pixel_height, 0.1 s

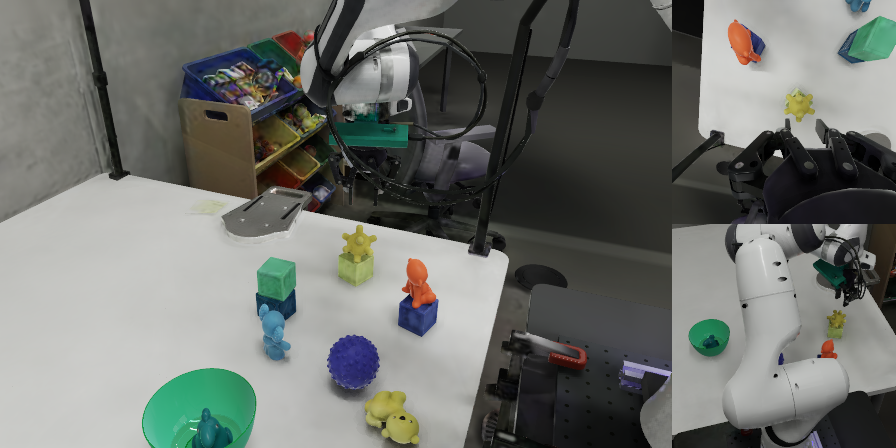R 54 456 913, -1 100 0, -99 -1 12, 45. Camera 644, 0 49 87, 100 0 0

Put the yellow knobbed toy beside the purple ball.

R360205171501502500501
